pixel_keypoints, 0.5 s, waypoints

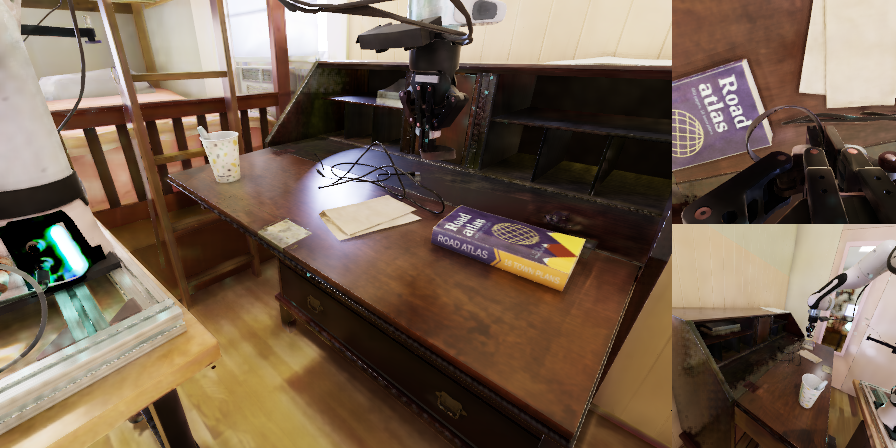R 155 -136 558, 4 89 45, -50 -37 78, 4. Camera 268, -1 -89 -46

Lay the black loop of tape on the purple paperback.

R651313429641434443631429437
